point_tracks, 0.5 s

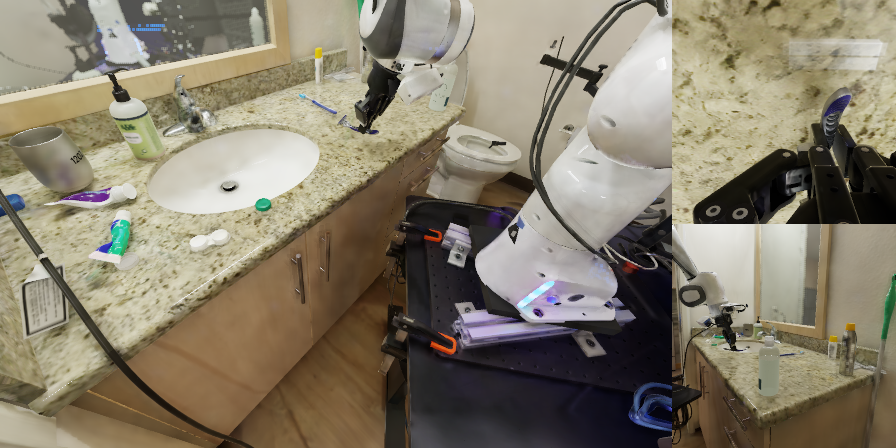R 74 -250 696, -25 52 82, -67 51 -53, 12. Camera 369, 4 -70 -71
0: (383.1, 83.5, 0.598)
1: (368.6, 125.3, 0.704)
2: (360.9, 129.4, 0.687)

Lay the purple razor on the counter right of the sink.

0: (397.9, 87.5, 0.618)
1: (379.9, 127.2, 0.723)
2: (375.4, 129.8, 0.713)
